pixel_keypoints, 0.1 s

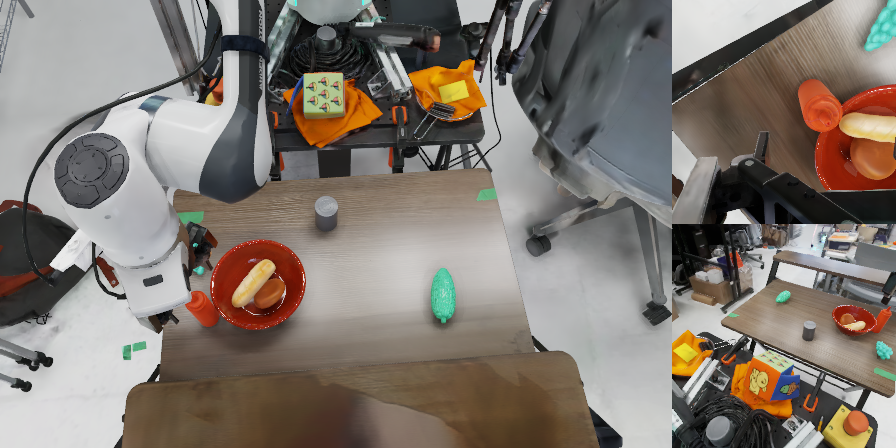R -219 103 763, 0 45 89, 44 -80 40, 88. Camera 862, 0 -45 -89

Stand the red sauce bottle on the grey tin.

R335567533337657528377563529
